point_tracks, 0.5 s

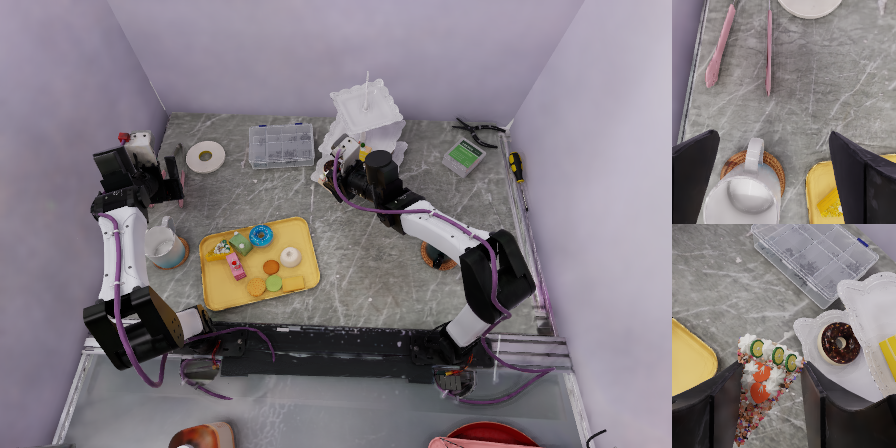R -10 -118 952, -72 -41 56, 63 -72 29, 43. L -426 -91 919, -11 -38 92, 99 -11 7, 82. Camera 972, 1 -46 -89
0: (368.3, 194.5, 0.884)
1: (323.9, 185.9, 0.943)
2: (339.7, 168.9, 0.961)
10: (144.3, 203.4, 0.809)
11: (183.1, 184.9, 0.923)
12: (140.3, 189.2, 0.915)

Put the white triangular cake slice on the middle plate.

0: (389.8, 188.1, 0.876)
1: (351.4, 166.5, 0.938)
2: (366.5, 157.2, 0.949)
10: (144.4, 203.5, 0.809)
11: (183.2, 185.0, 0.923)
12: (140.4, 189.3, 0.915)
